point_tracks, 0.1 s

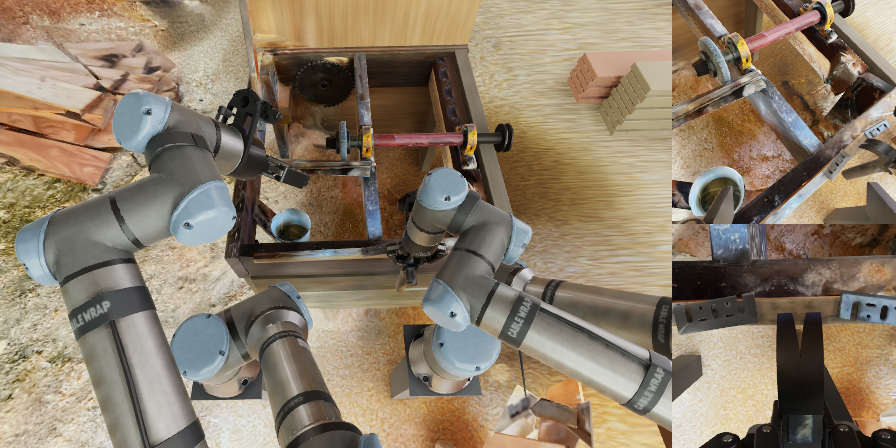R 176 97 878, -1 51 86, 100 -1 2, 26. L -89 -99 711, 47 8 88, 79 41 -46, 88. Camera 924, -2 -48 -88
0: (420.2, 240.9, 0.775)
1: (400.3, 264.9, 0.878)
2: (419.5, 264.7, 0.878)
10: (247.4, 158.0, 0.606)
11: (310.9, 182.8, 0.686)
12: (270.2, 163.8, 0.736)

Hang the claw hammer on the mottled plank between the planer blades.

0: (418.8, 236.7, 0.793)
1: (404.6, 260.9, 0.896)
2: (412.8, 260.9, 0.896)
10: (247.4, 158.0, 0.606)
11: (310.8, 182.8, 0.686)
12: (270.2, 163.7, 0.736)
